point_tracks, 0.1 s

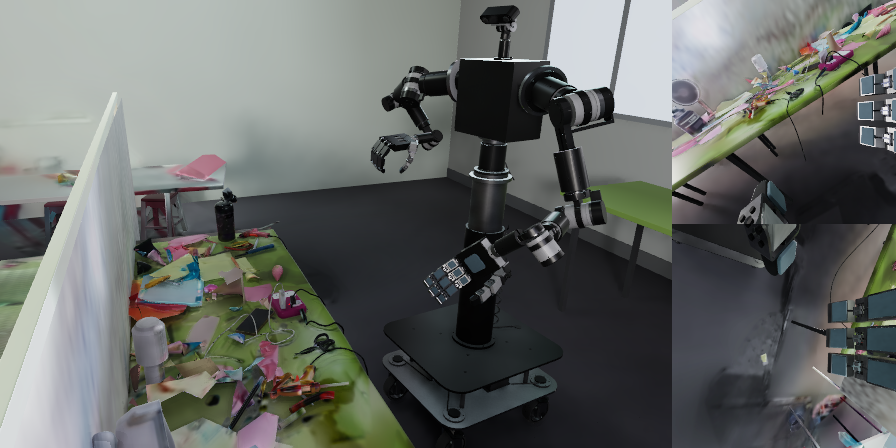R 273 -262 2443, -7 87 48, 98 14 -11, 71, tips -111 -54 138, -127 -134 138, -103 -155 138, -78 -173 130. L 375 216 1546, -64 55 -54, -71 -16 68, 114, tips -111 41 144, -161 175 130, -136 196 130, -109 216 121. Base. Camera 878, 0 -94 -34
0: (396.3, 145.6, 2.385)
1: (383.7, 168.1, 2.447)
2: (402.5, 170.6, 2.438)
3: (-0.111, -0.054, 0.138)
4: (-0.127, -0.134, 0.138)
5: (-0.103, -0.155, 0.138)
6: (-0.078, -0.173, 0.130)
10: (478.8, 271.5, 1.610)
11: (440.7, 289.9, 1.591)
12: (479.6, 301.0, 1.500)
13: (-0.111, 0.041, 0.144)
14: (-0.161, 0.175, 0.130)
15: (-0.136, 0.196, 0.130)
16: (-0.109, 0.216, 0.121)
base: (0.000, 0.000, 0.000)

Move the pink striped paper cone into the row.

0: (396.3, 145.6, 2.385)
1: (383.7, 168.1, 2.447)
2: (402.4, 170.6, 2.438)
4: (-0.127, -0.135, 0.138)
14: (-0.161, 0.174, 0.130)
15: (-0.135, 0.196, 0.130)
16: (-0.109, 0.215, 0.122)
base: (0.010, 0.000, 0.012)
